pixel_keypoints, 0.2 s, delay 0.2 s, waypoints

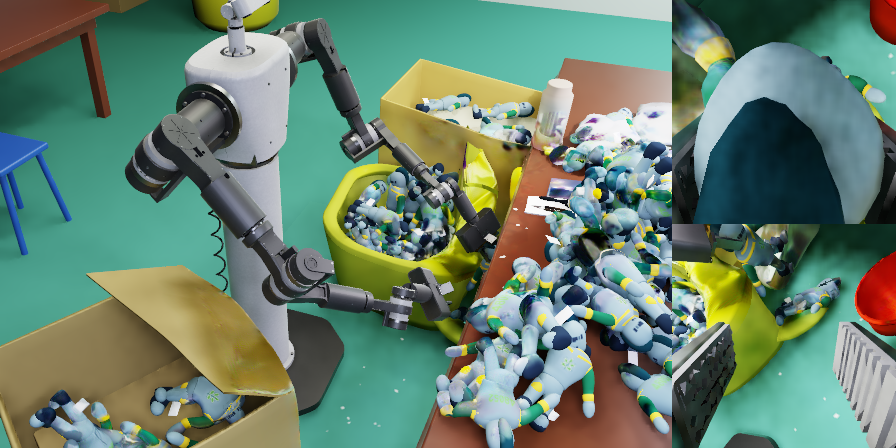R 304 204 1964, 49 12 86, 37 87 -33, 46. L 519 100 2285, 53 78 32, -73 61 -29, 45. Camera 1767, 0 -83 -56

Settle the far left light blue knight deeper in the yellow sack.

R591604500602593499610620501 L640511507655556509659550504
